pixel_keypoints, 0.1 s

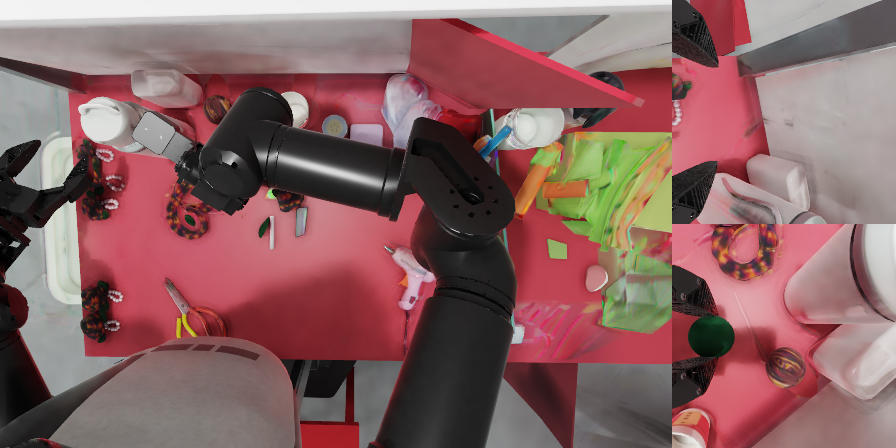R -201 -136 765, -16 -32 93, 59 -79 -17, 37. L -504 -148 736, 24 -83 50, 96 26 -2, 92. Camera 848, -4 10 -99

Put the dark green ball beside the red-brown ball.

R391414510393398500400387510
